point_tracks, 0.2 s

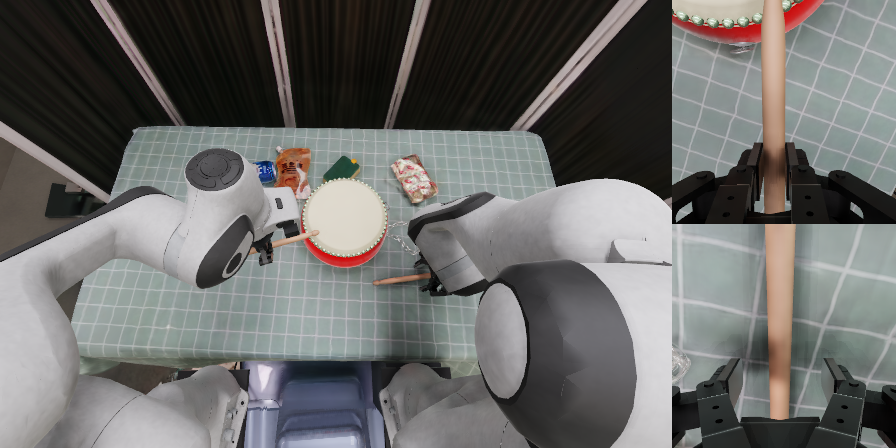R 236 143 832, -28 39 88, 16 92 -36, 54. L -156 46 680, -2 35 94, 30 90 -33, 14. Camera 847, 1 -37 -93
0: (448.8, 264.3, 0.727)
1: (418.8, 263.3, 0.845)
2: (425.8, 289.8, 0.819)
10: (254.0, 226.2, 0.568)
11: (268.1, 251.9, 0.675)
12: (264.7, 237.8, 0.686)

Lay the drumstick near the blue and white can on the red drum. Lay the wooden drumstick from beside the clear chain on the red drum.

0: (448.9, 264.2, 0.727)
1: (418.9, 263.3, 0.846)
2: (425.9, 289.8, 0.819)
10: (253.9, 226.7, 0.568)
11: (267.2, 249.2, 0.678)
12: (265.2, 241.0, 0.684)
